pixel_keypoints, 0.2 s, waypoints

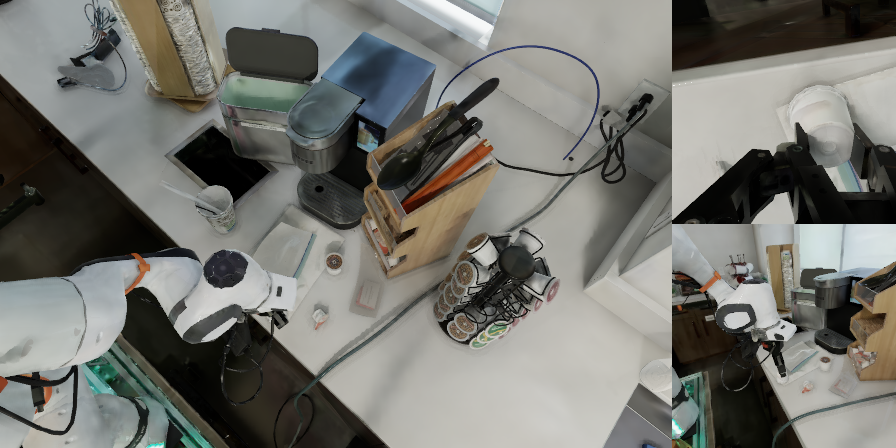R -142 200 1036, 12 37 92, -62 -70 36, 33. Camera 1056, 0 -46 -89

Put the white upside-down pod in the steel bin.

R415601427434625441430615430
